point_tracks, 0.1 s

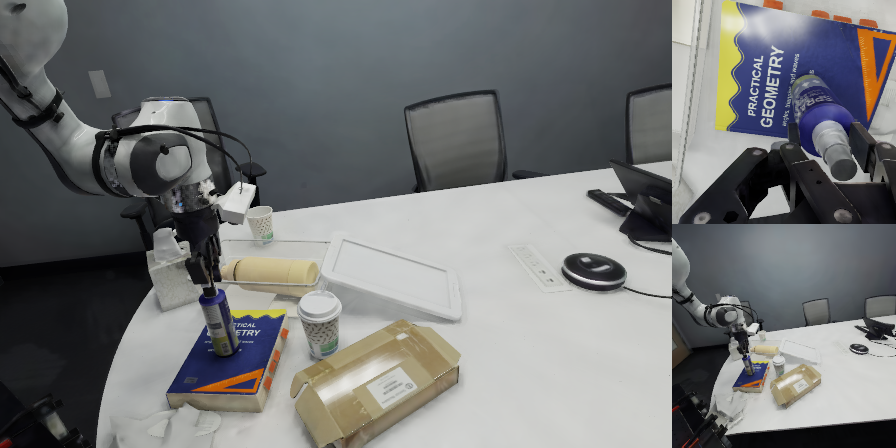R -237 115 782, 9 89 44, 4 44 -90, 44. Camera 637, -10 -89 -45
0: (198.2, 228.5, 0.729)
1: (216.7, 274.8, 0.811)
2: (208.9, 293.8, 0.754)

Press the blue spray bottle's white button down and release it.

0: (198.2, 228.4, 0.730)
1: (216.9, 274.2, 0.813)
2: (208.7, 294.4, 0.752)
